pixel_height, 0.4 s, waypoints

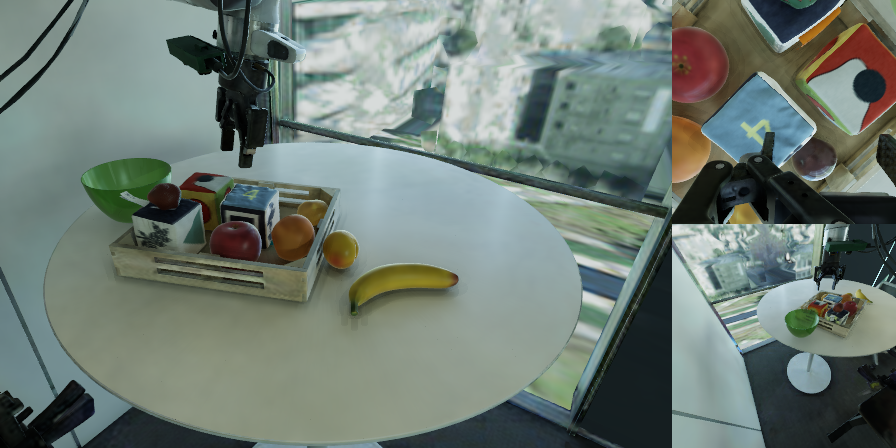R -163 260 679, -17 98 -5, -56 -5 82, 75. Camera 398, 2 50 87, 100 -3 0

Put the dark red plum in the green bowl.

R264174088499446493499
